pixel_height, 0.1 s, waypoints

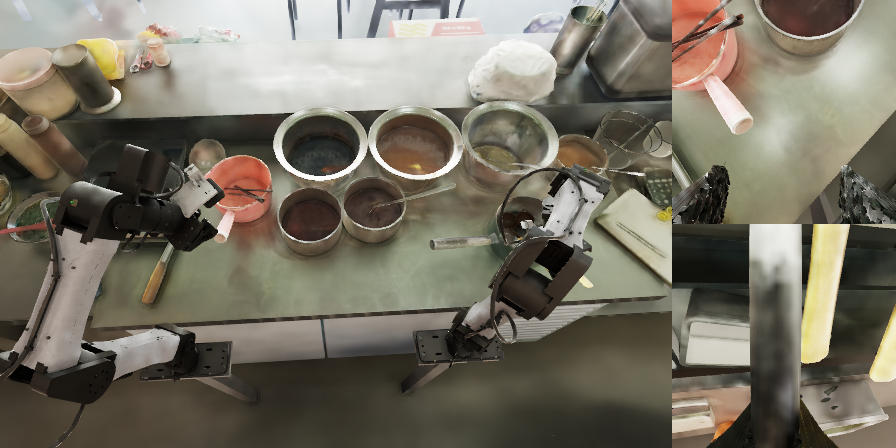R 491 786 317, 27 83 -49, 96 -19 22, 12. L -266 653 379, 30 87 39, 69 8 -72, 56. Camera 959, 0 87 50, 100 0 0

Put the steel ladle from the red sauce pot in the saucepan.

R560276172502500499488 L204224306500500500499
